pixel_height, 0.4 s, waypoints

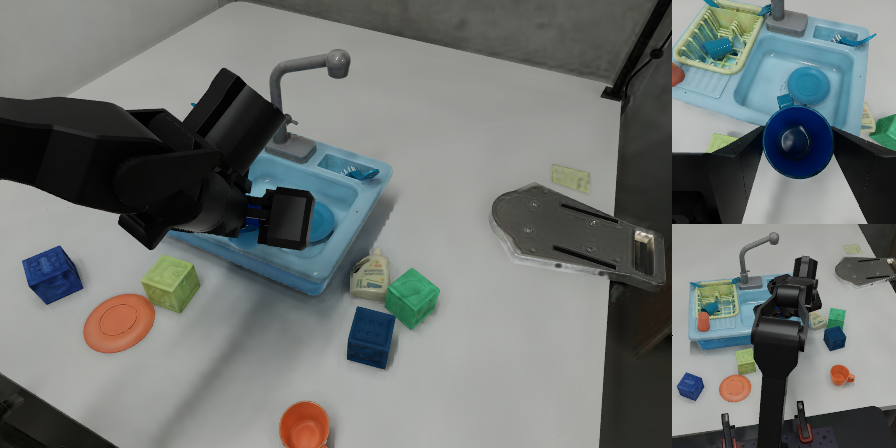R -106 386 367, 9 79 61, 99 2 -16, 55. Camera 569, 1 73 68, 100 -2 0

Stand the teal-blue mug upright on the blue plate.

R297194132498538500495
